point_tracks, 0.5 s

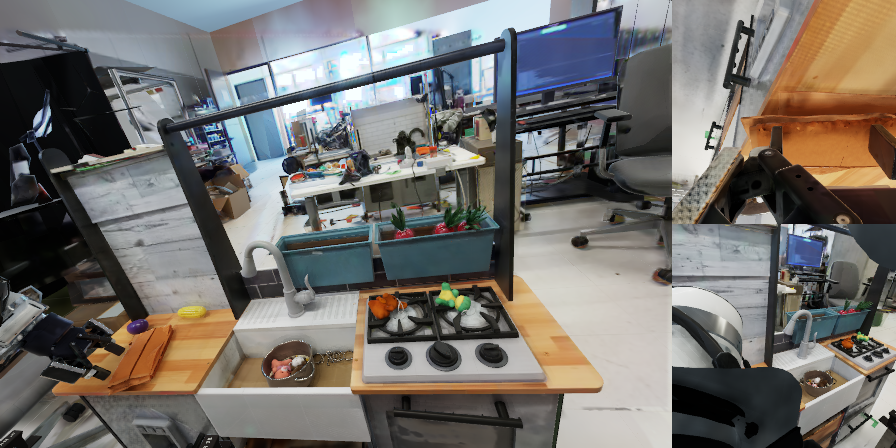R -509 317 618, 65 64 41, -26 -32 91, 66. Camera 453, -21 -90 -38
0: (56.1, 338.5, 0.569)
1: (102.7, 379.0, 0.579)
2: (121.4, 349.0, 0.657)

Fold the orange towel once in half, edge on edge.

0: (33.9, 299.1, 0.533)
1: (71.9, 352.3, 0.542)
2: (95.8, 324.0, 0.621)
